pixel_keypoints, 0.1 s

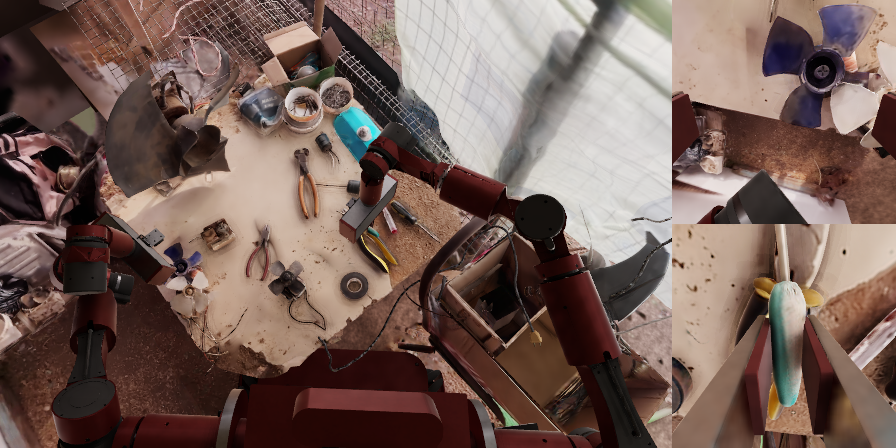R 74 6 1142, 1 40 91, 63 -71 31, 14. L -398 71 1010, -1 19 98, 74 66 -12, 92. Camera 1106, 2 -40 -92

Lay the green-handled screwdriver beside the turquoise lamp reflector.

R555448512548486513553478509 L298538501339574501303524501
